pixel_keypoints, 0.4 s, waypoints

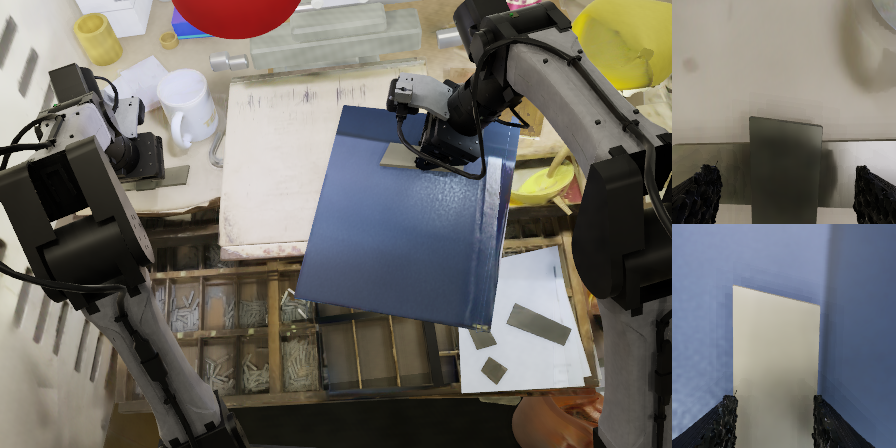R 124 -97 846, -41 42 81, 20 -82 53, 37. L -312 -86 989, 4 13 99, 99 -12 -2, 61. Camera 816, -8 -51 -86

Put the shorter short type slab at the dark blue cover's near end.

R640322506588402519590385495 L282402514334424512289432513
